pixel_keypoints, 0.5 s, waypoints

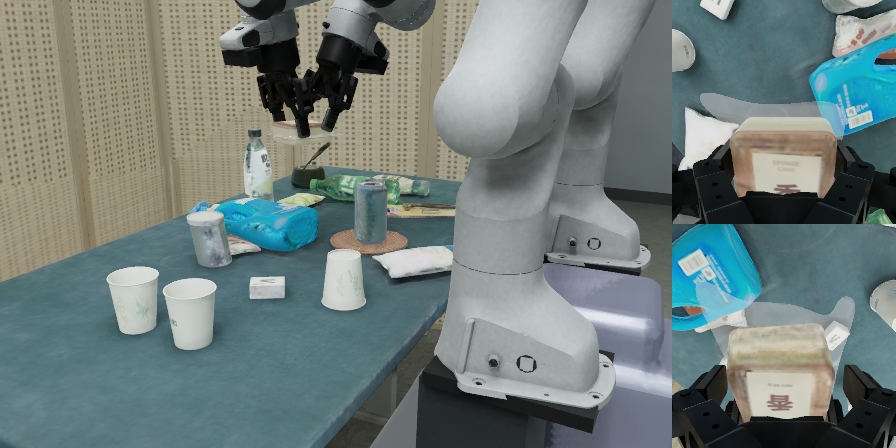R -42 -182 1145, -35 93 4, 57 25 -78, 85. L -79 -171 1123, 17 90 41, -59 -24 77, 67. Camera 428, 0 -95 -30

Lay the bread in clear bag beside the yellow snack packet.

R499259500460345501493357498 L443258500444352502471362498
